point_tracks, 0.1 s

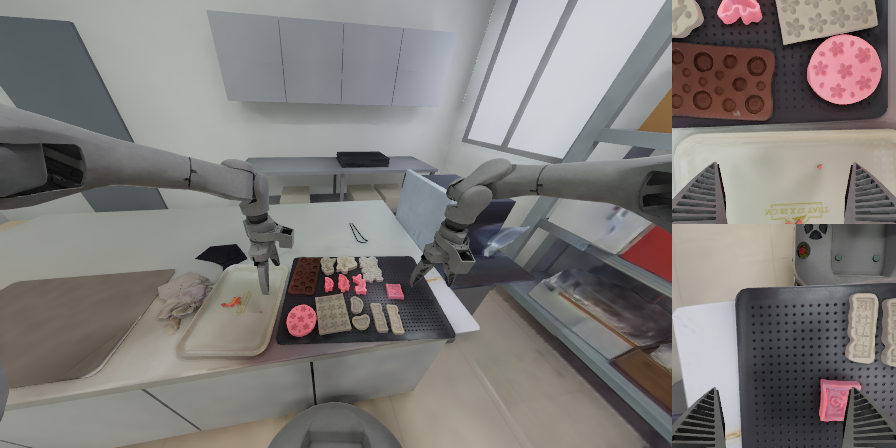R 329 208 658, -2 84 54, -100 -1 -3, 118. L -227 187 664, -2 85 53, -1 53 -85, 119. Base. Camera 644, 3 -84 -54
0: (441.2, 258.0, 0.593)
1: (449.5, 283.6, 0.660)
2: (410.5, 283.5, 0.656)
10: (265.9, 250.8, 0.600)
11: (265.4, 293.6, 0.606)
12: (277.3, 263.0, 0.723)
base: (0.000, 0.000, 0.000)

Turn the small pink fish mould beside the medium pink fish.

done
